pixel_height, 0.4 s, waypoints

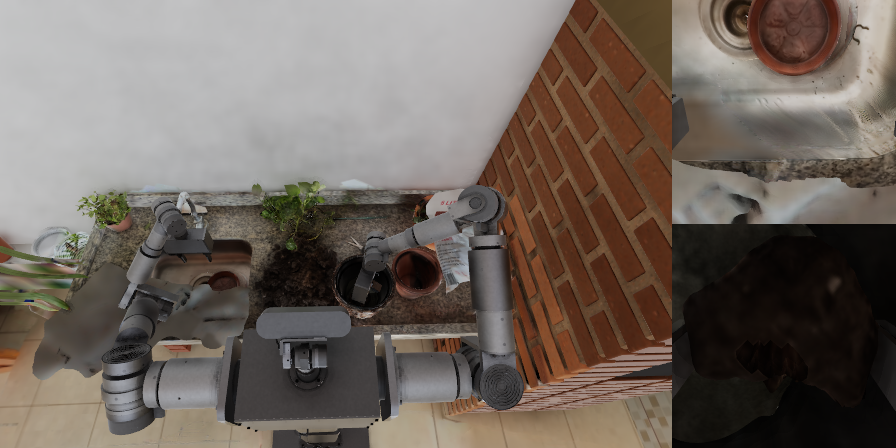R 111 1175 471, -7 99 -15, -35 -17 -92, 60. L -462 1132 580, 2 100 -3, 100 -2 3, 80. Camera 1433, 2 84 54, 100 -2 0

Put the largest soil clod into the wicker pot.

R362295254500500500513 L197259302500500500500
